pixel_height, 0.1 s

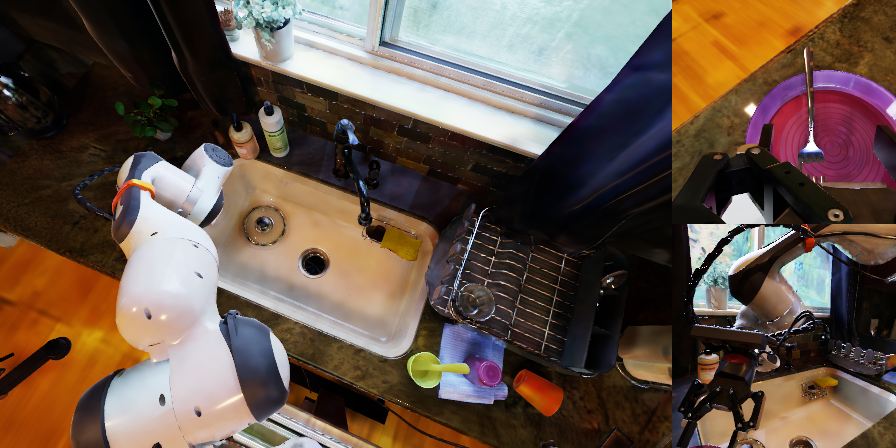R -468 822 256, -69 67 -29, -39 0 92, 77. Camera 912, 1 94 33, 100 -1 0

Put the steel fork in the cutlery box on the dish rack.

R149236096507500482459
